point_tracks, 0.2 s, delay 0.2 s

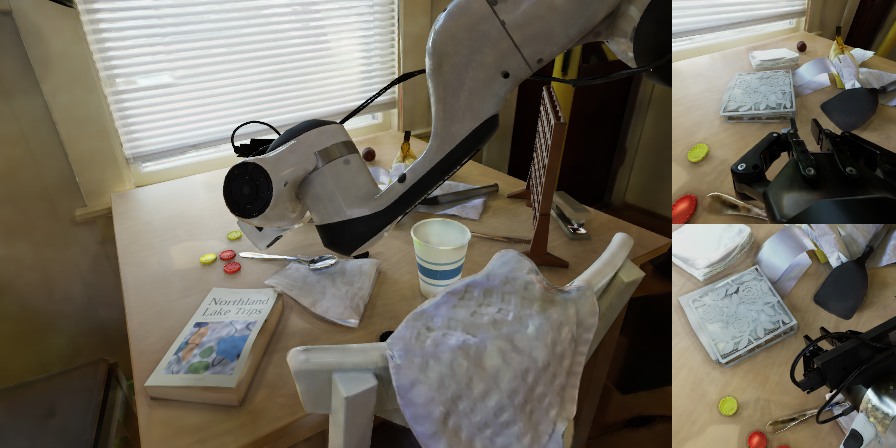R -39 -32 850, 19 2 98, 98 2 -19, 28. Camera 439, -8 -88 -48
0: (299.5, 203.3, 0.733)
1: (304.5, 207.5, 0.855)
2: (328.1, 207.8, 0.846)

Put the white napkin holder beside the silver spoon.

0: (303.8, 210.9, 0.774)
1: (308.1, 213.7, 0.896)
2: (330.7, 214.1, 0.887)
